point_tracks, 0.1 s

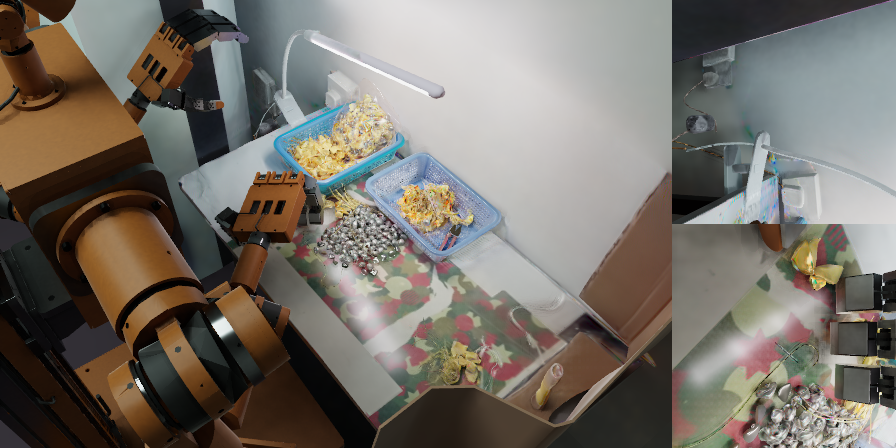R -138 20 1337, 7 67 74, -90 36 -24, 53, tips -130 -51 133, -153 -110 129, -131 -140 130, -108 -166 117. L -292 -341 1446, 46 26 85, 1 -96 29, 121, tips -132 38 143, -217 178 106, -192 209 104, -161 233 94. Camera 1049, 0 -65 -76
0: (266.1, 195.0, 1.248)
1: (289.5, 227.0, 1.346)
2: (259.3, 238.8, 1.328)
3: (-0.130, -0.051, 0.133)
4: (-0.153, -0.110, 0.129)
5: (-0.131, -0.140, 0.130)
6: (-0.108, -0.166, 0.117)
10: (182.9, 59.3, 1.344)
11: (218.1, 58.5, 1.467)
12: (214.1, 110.0, 1.425)
13: (-0.132, 0.038, 0.143)
14: (-0.217, 0.178, 0.106)
15: (-0.192, 0.209, 0.104)
16: (-0.161, 0.233, 0.094)

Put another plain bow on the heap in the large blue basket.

0: (266.0, 195.7, 1.249)
1: (288.6, 227.9, 1.346)
2: (260.7, 239.0, 1.330)
3: (-0.131, -0.052, 0.132)
4: (-0.148, -0.106, 0.127)
5: (-0.127, -0.136, 0.130)
6: (-0.104, -0.162, 0.117)
10: (182.7, 59.3, 1.346)
11: (217.9, 58.5, 1.469)
12: (214.0, 109.9, 1.428)
13: (-0.131, 0.038, 0.143)
15: (-0.191, 0.209, 0.105)
16: (-0.160, 0.232, 0.094)
